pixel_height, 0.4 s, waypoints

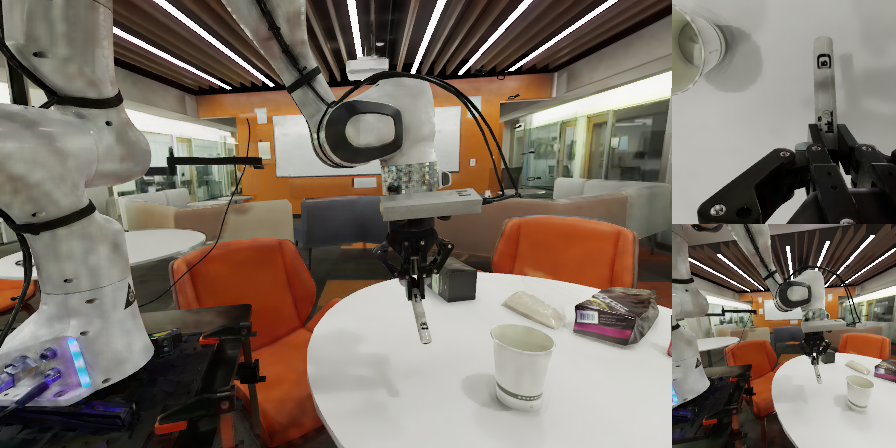R 128 220 535, 6 100 0, -100 6 1, 17. Camera 385, -1 18 98, 100 4 0

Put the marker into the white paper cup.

R501267219565506502483
